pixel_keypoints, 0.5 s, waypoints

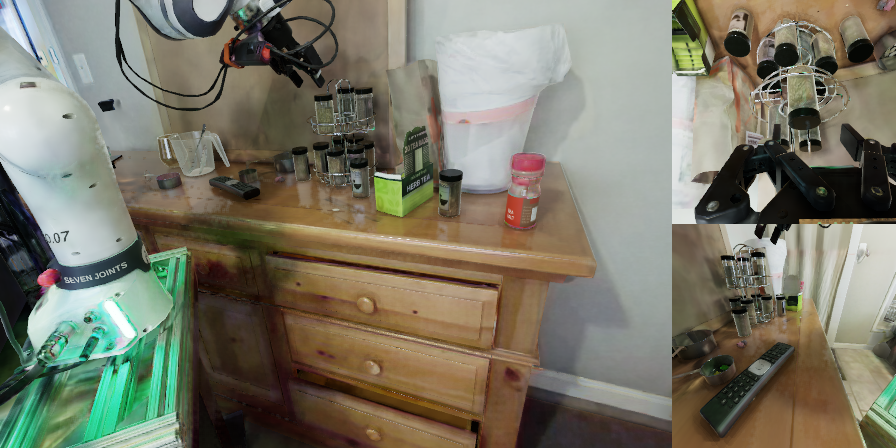R -60 -322 819, 50 43 76, -74 -25 63, 66. Camera 341, -9 -89 -45

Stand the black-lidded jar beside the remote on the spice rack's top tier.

R440224496487287494460289499
